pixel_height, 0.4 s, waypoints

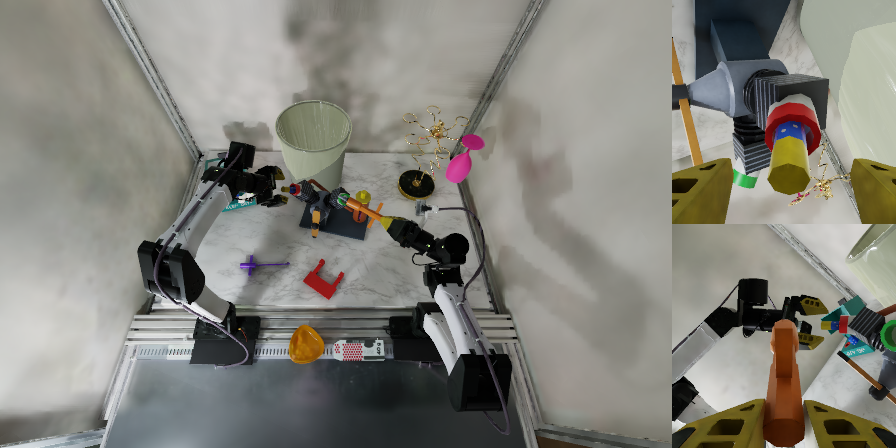R 145 645 397, -87 -14 48, 22 76 61, 18. L -147 713 551, 56 71 42, -19 -39 90, 60. Camera 952, 2 86 51, 100 -2 0

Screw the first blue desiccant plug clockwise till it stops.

R384220306500500500482 L285189236502500501501
